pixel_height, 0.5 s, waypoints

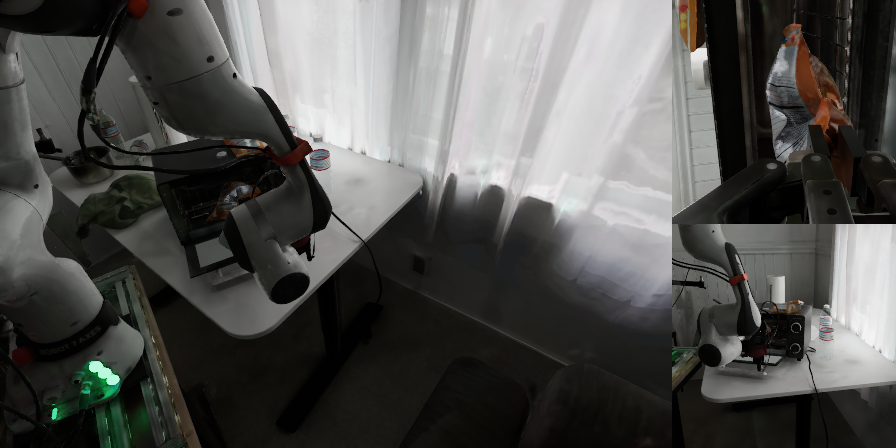R -252 506 679, -45 18 88, 6 98 -17, 13. Camera 647, -4 63 77, 100 6 0

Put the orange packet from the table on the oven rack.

R233193140500499499499
